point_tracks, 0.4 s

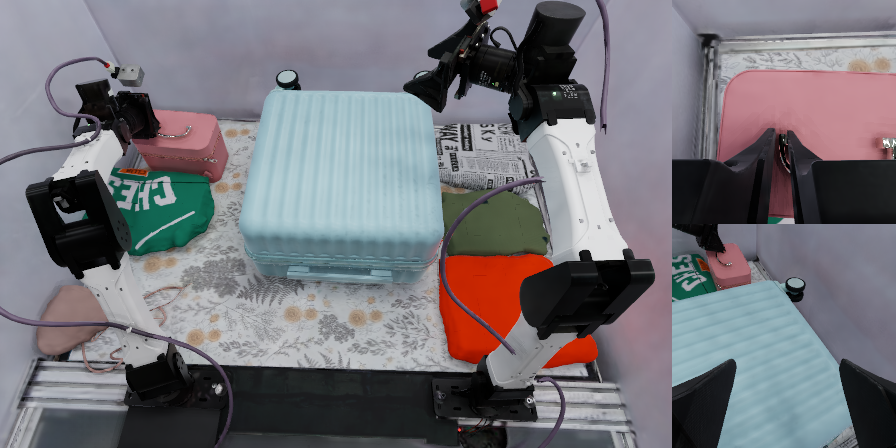R 146 -265 643, -84 -41 36, 52 -79 31, 86. L -454 -253 947, 5 -51 86, 100 5 -3, 12. Camera 847, 1 -51 -86
0: (492.2, 87.2, 0.599)
1: (407.7, 88.7, 0.626)
2: (436.2, 46.9, 0.659)
10: (128.8, 137.7, 0.844)
11: (160.2, 122.8, 0.947)
12: (147.5, 122.2, 0.948)

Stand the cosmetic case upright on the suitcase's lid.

0: (492.2, 87.3, 0.599)
1: (407.6, 88.9, 0.626)
2: (436.3, 46.7, 0.659)
10: (125.8, 134.0, 0.833)
11: (155.5, 119.7, 0.937)
12: (147.5, 119.4, 0.937)
